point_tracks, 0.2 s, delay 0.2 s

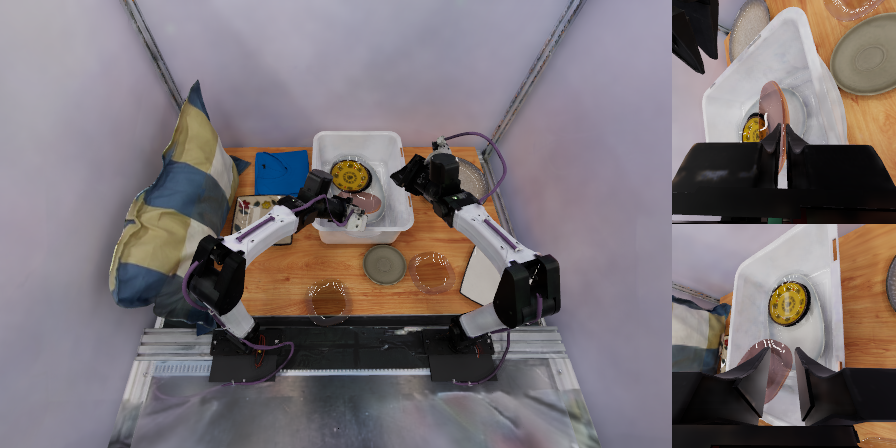R 190 -141 937, -34 -52 79, 81 26 52, 34. L 58 -38 932, 83 10 55, -21 97 14, 3. Camera 963, 1 -51 -86
0: (421.2, 195.0, 0.842)
1: (392.9, 174.1, 0.923)
2: (405.4, 180.2, 0.951)
10: (321.0, 206.1, 0.867)
11: (354.5, 215.0, 0.934)
12: (356.2, 207.6, 0.931)

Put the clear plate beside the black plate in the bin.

0: (422.4, 223.7, 0.816)
1: (392.4, 203.9, 0.905)
2: (408.7, 203.2, 0.922)
10: (321.7, 197.5, 0.937)
11: (352.6, 213.0, 0.994)
12: (355.1, 207.2, 0.991)
